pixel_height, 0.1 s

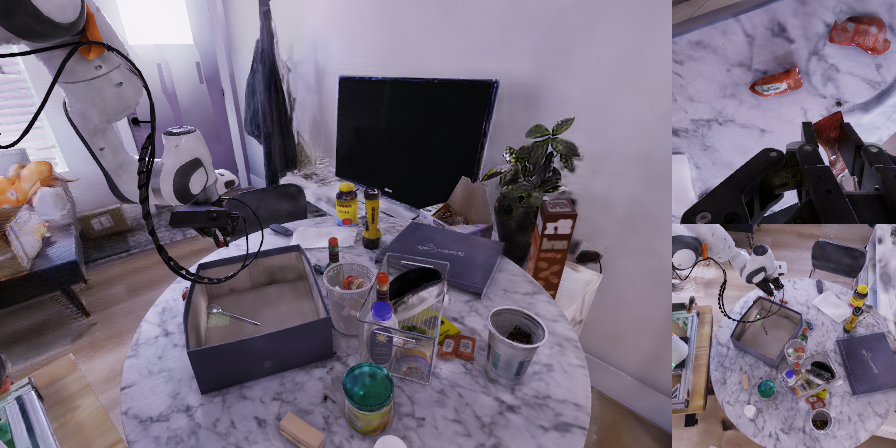R -346 455 818, -1 96 27, -100 0 0, 24. Camera 571, -2 45 89, 100 4 0

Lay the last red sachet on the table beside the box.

R225245083500510499476
